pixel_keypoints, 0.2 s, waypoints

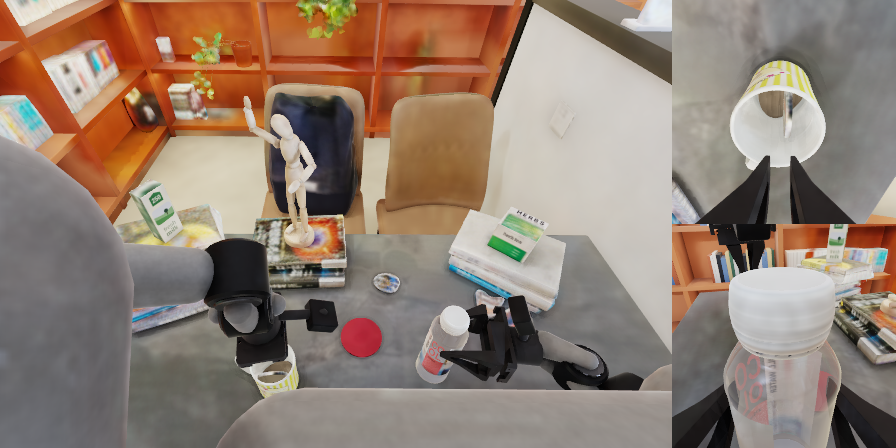R 182 187 547, -98 -5 17, 16 -70 70, 55. L -108 206 537, -1 69 72, 17 71 -68, 12. Base. Camera 675, 1 -69 -72

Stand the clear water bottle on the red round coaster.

R661664527585681531585625522 L422635500434702503433677497 B500500500
